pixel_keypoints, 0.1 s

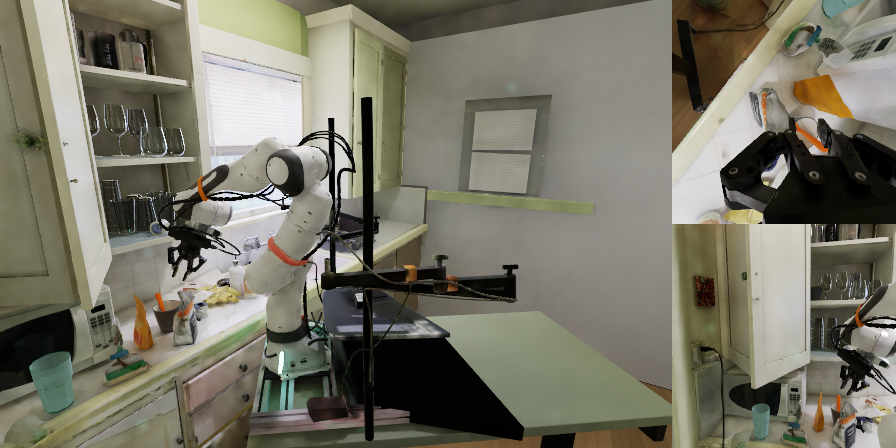R -560 186 1212, -36 93 4, -93 -35 -12, 35. Camera 715, 0 -97 -23

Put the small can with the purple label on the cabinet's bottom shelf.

R361522520356573512340561520
